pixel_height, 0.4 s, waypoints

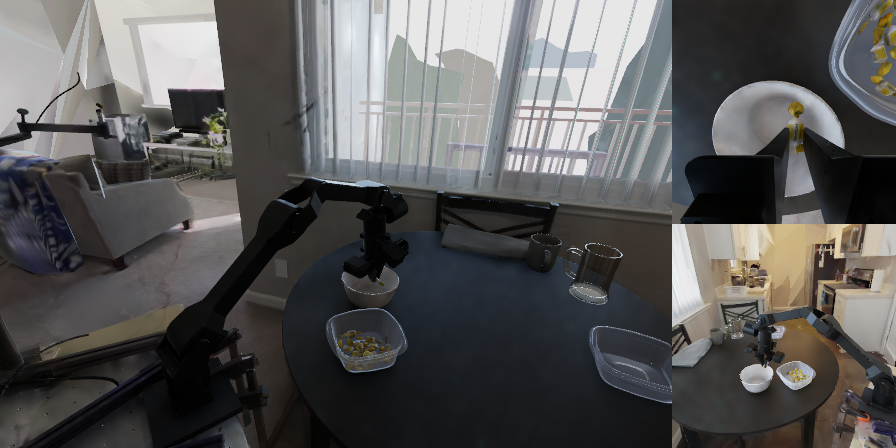R 107 506 793, 7 99 7, -70 10 -71, 10. Camera 617, 0 41 91, 100 0 0

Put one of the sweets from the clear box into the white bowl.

R371290035502472494495
